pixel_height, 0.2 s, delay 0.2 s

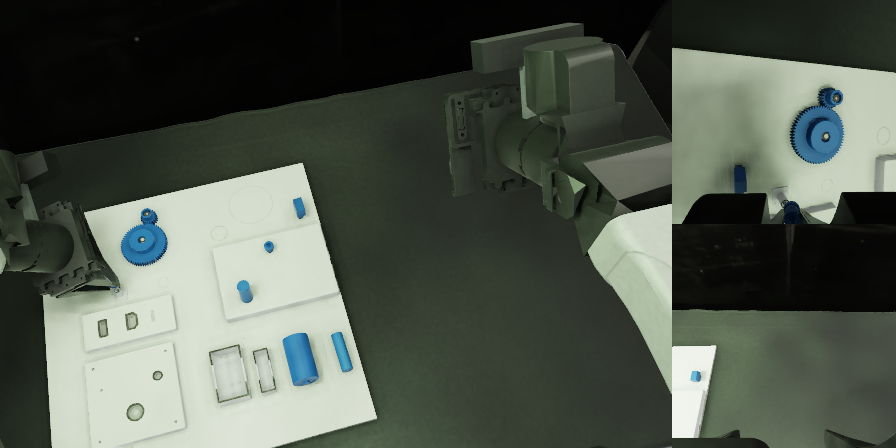R 158 592 394, -19 66 72, 97 1 24, 74. L -298 769 331, 22 90 37, 90 -33 27, 11. Camera 819, -1 88 48, 100 1 0

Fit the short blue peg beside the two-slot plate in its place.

R489163227500500500500 L108288042501502499489
